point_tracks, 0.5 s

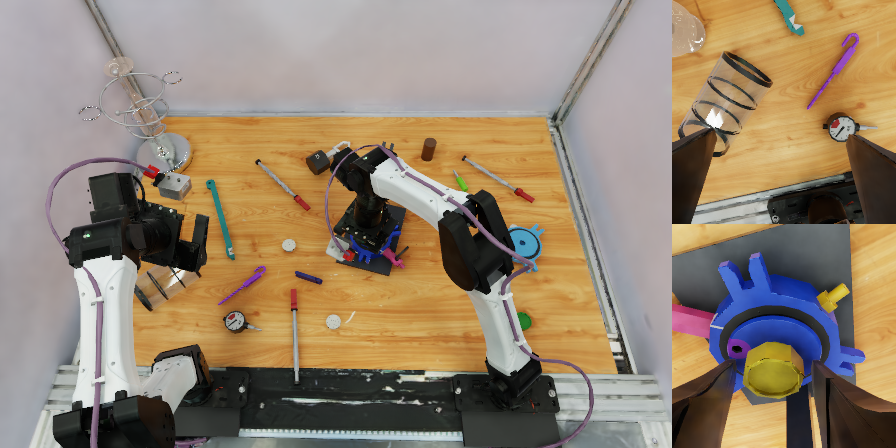R 81 17 1036, -4 60 80, -85 -44 28, 56. L -296 49 854, 18 -6 98, 96 23 -16, 93. Camera 962, -2 -50 -86
0: (377.2, 197.4, 0.940)
1: (385.8, 238.5, 1.025)
2: (357.0, 224.0, 1.046)
10: (142.1, 258.5, 0.737)
11: (207.3, 256.8, 0.845)
12: (153.3, 242.8, 0.863)

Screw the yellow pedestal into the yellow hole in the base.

0: (377.7, 196.2, 0.933)
1: (385.5, 237.9, 1.018)
2: (356.6, 222.9, 1.039)
10: (142.3, 258.4, 0.737)
11: (207.4, 256.8, 0.846)
12: (153.3, 242.9, 0.863)
